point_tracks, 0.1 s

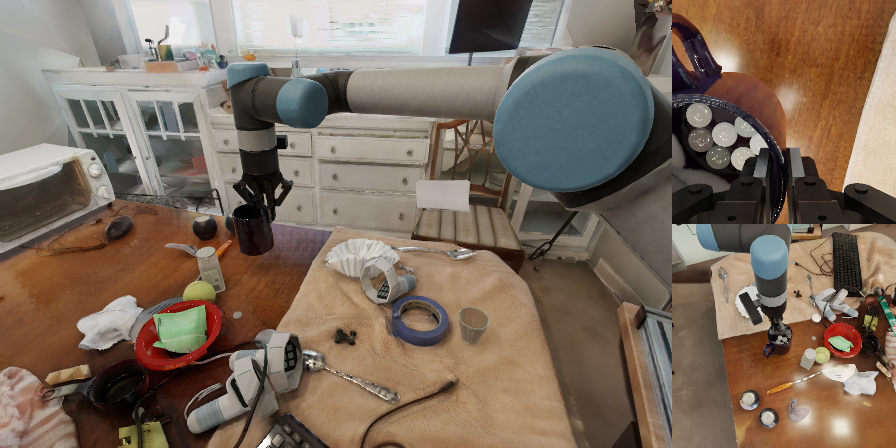R -153 -23 726, 1 86 51, 100 1 -5, 7. Camera 511, -1 -86 -52
0: (260.3, 162.5, 0.665)
1: (261.5, 213.7, 0.727)
2: (273.5, 213.9, 0.725)

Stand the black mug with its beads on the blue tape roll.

0: (279.1, 150.5, 0.632)
1: (280.2, 204.8, 0.696)
2: (289.3, 205.3, 0.693)
